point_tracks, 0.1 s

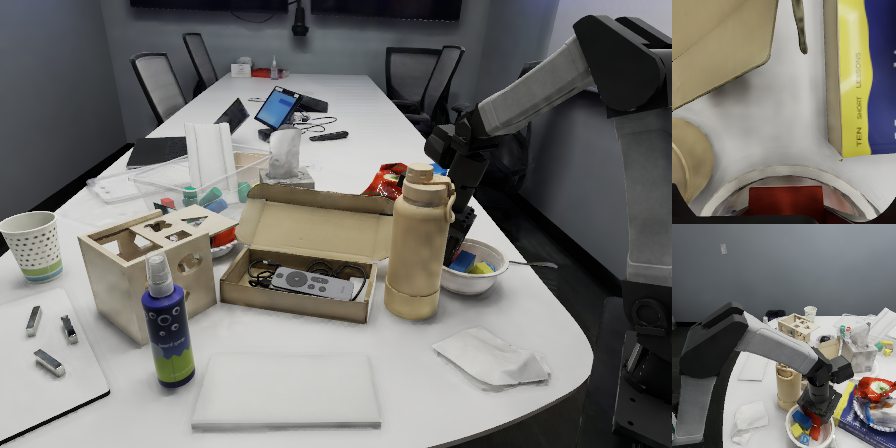R 224 58 817, -27 81 52, 49 -35 80, 57. Camera 458, 3 -90 -44
0: (479.1, 202.0, 0.755)
1: (446.1, 262.3, 0.786)
2: (456.7, 246.1, 0.848)

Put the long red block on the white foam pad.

0: (479.0, 202.0, 0.755)
1: (446.6, 261.5, 0.789)
2: (456.2, 246.8, 0.845)
